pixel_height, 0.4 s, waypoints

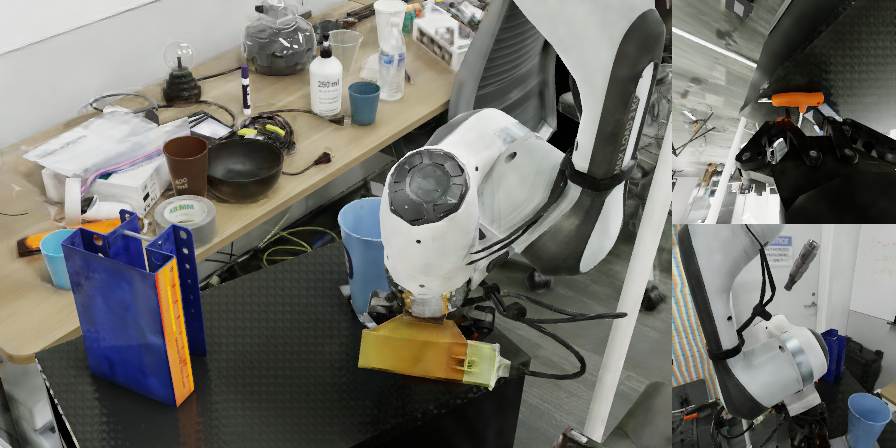R 113 706 757, 10 91 41, -97 1 22, 45. Camera 727, 0 58 82, 100 0 0

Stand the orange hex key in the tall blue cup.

R428345017499499501455
